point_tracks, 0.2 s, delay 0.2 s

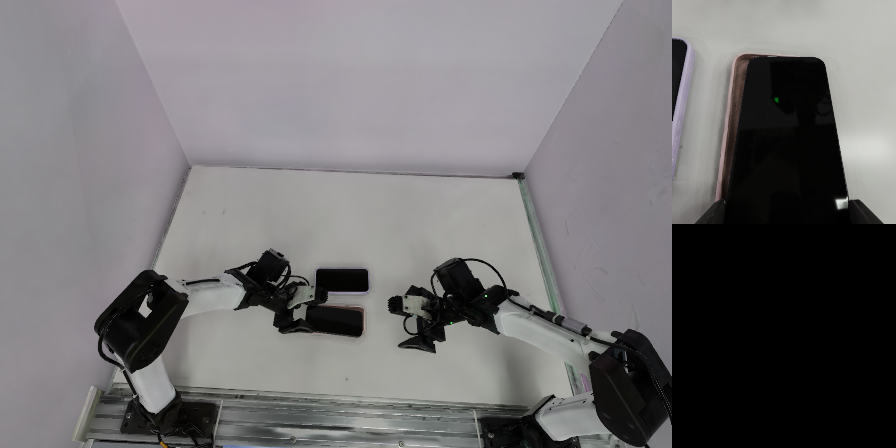R 155 235 910, -70 40 59, -4 81 -59, 94. L -63 234 988, 71 48 51, -5 76 -65, 71. Camera 992, 0 -56 -83
0: (447.6, 311.0, 0.839)
1: (401.2, 302.1, 0.943)
2: (404.3, 349.1, 0.876)
10: (273.6, 298.1, 0.927)
11: (309.6, 333.3, 0.958)
12: (312.7, 300.4, 1.018)

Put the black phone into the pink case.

0: (447.6, 311.0, 0.839)
1: (401.2, 302.1, 0.943)
2: (404.3, 349.3, 0.876)
10: (273.5, 294.7, 0.930)
11: (309.6, 321.7, 0.978)
12: (311.1, 303.5, 1.010)
